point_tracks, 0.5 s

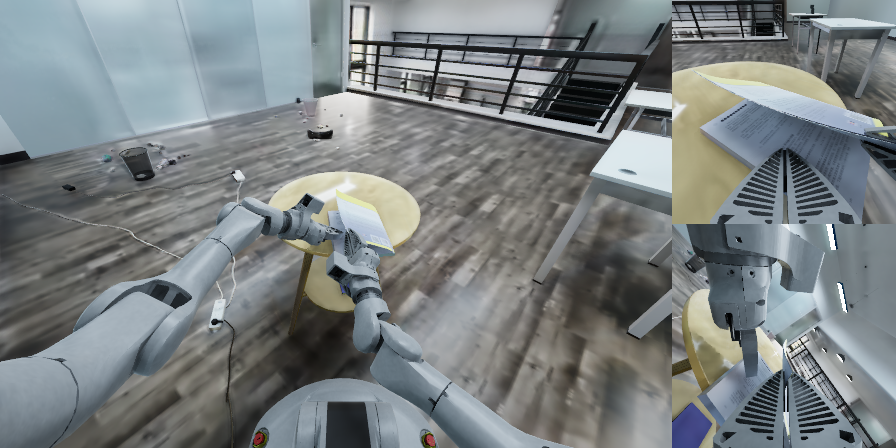R 43 26 802, -11 -58 80, 56 -70 -43, 3. L 10 33 898, 63 15 77, 64 46 -61, 0. Base. Camera 584, 0 -81 -59
0: (357.6, 261.0, 0.705)
1: (348.1, 235.5, 0.807)
2: (352.6, 230.2, 0.797)
10: (314.2, 229.1, 0.806)
11: (341.1, 235.4, 0.892)
12: (337.1, 232.5, 0.905)
base: (0.000, 0.000, 0.000)

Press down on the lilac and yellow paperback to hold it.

0: (364.4, 253.5, 0.693)
1: (353.8, 227.8, 0.793)
2: (358.9, 223.5, 0.785)
10: (313.9, 230.4, 0.808)
11: (340.7, 236.9, 0.894)
12: (336.7, 233.9, 0.906)
